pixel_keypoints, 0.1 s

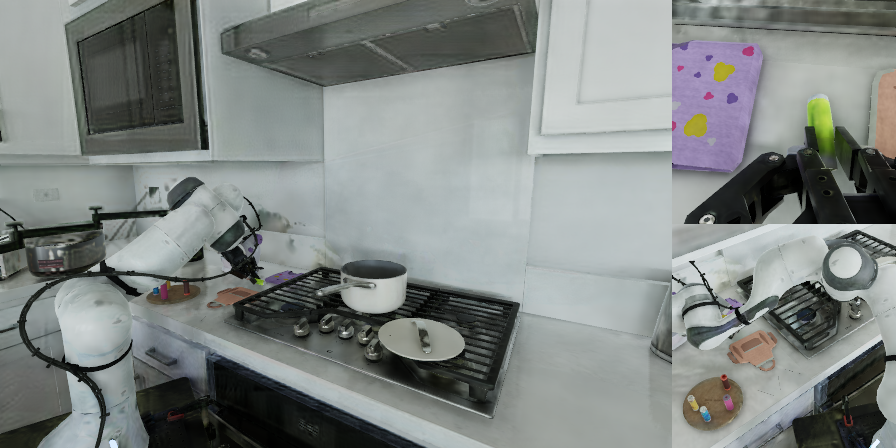R -314 216 1329, 68 73 -7, -39 28 -88, 17. Camera 465, -1 -99 -17

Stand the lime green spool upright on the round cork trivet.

R396545481417579486414583499
